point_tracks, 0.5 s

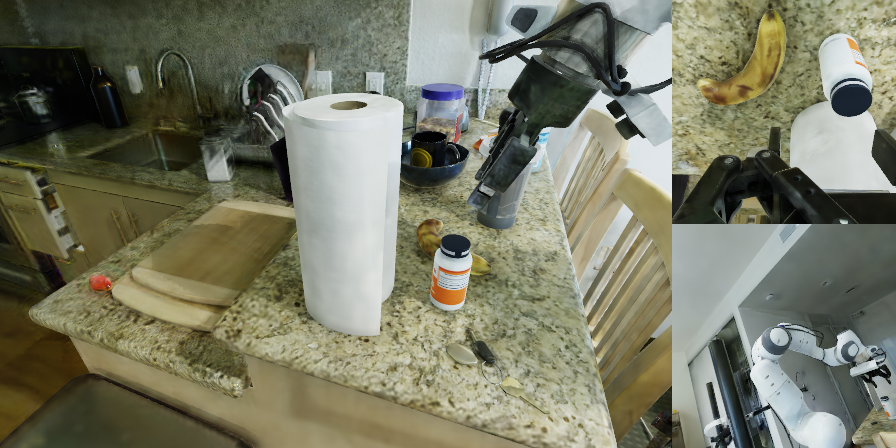R 189 -45 492, -30 70 65, -42 51 -75, 69. Camera 395, -3 -85 -52
0: (539.1, 106.6, 0.415)
1: (484.1, 175.3, 0.525)
2: (475.3, 205.5, 0.459)

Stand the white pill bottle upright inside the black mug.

0: (539.5, 126.5, 0.400)
1: (484.6, 193.1, 0.511)
2: (467.8, 222.7, 0.447)
